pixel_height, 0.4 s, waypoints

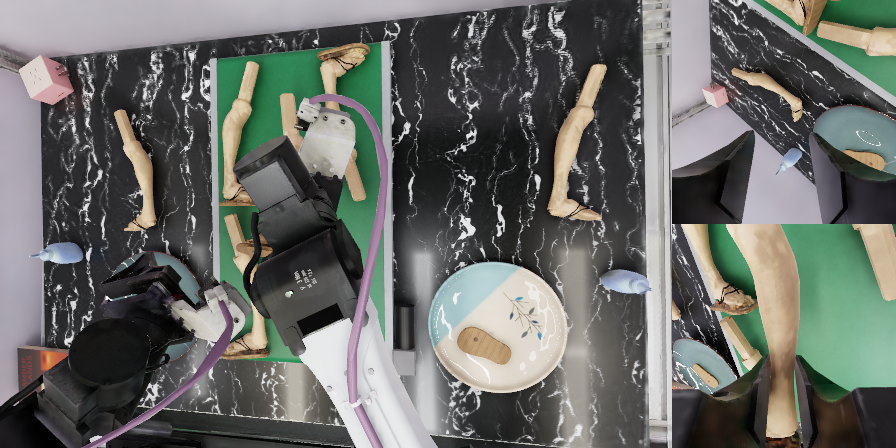R -169 539 15, -33 87 37, 90 41 -16, 20. L -324 465 -69, -3 78 62, 29 60 -74, 47. Camera 705, -20 98 -1, 98 20 0

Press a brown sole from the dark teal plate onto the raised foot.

R301172123532481478480 L148248204492462474499
